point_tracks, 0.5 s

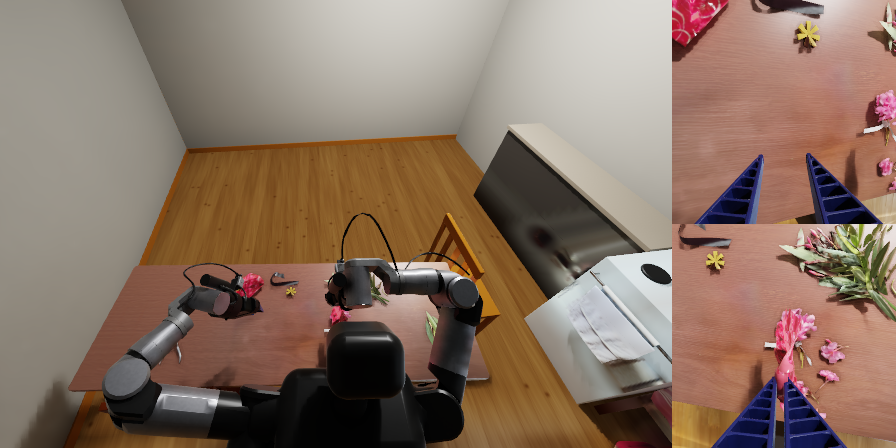R 18 275 949, -16 37 91, 98 -8 20, 9. L -304 337 1030, 28 37 89, 94 -31 -17, 40. Camera 1168, 2 -67 -74
0: (347.9, 297.5, 0.840)
1: (337.3, 302.2, 0.946)
2: (345.1, 301.1, 0.952)
10: (238.1, 309.0, 0.923)
11: (263.9, 309.8, 1.025)
12: (250.2, 313.7, 1.035)

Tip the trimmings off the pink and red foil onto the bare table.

0: (329.5, 299.7, 0.838)
1: (318.6, 303.7, 0.943)
2: (324.1, 303.1, 0.949)
10: (219.0, 313.4, 0.925)
11: (246.8, 313.6, 1.027)
12: (233.1, 317.7, 1.037)
